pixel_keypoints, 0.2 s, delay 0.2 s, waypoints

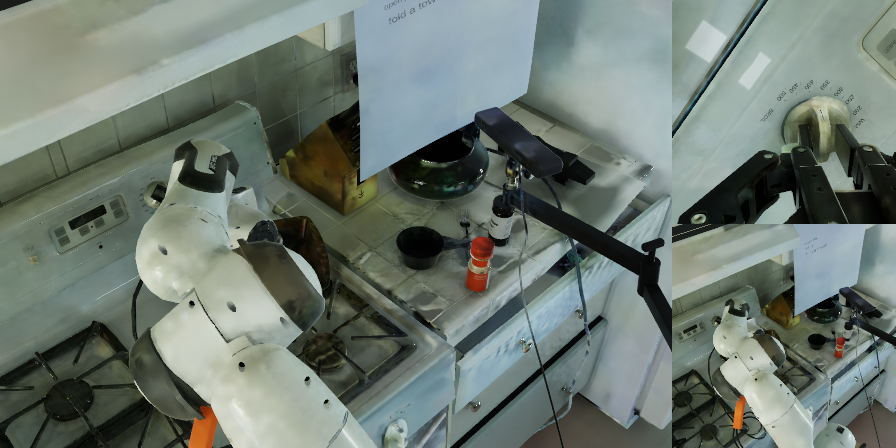R -325 -51 1431, -63 -23 74, -64 -39 -66, 25. Camera 1095, -1 -75 -66

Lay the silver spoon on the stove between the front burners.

R362483502341468503320452499
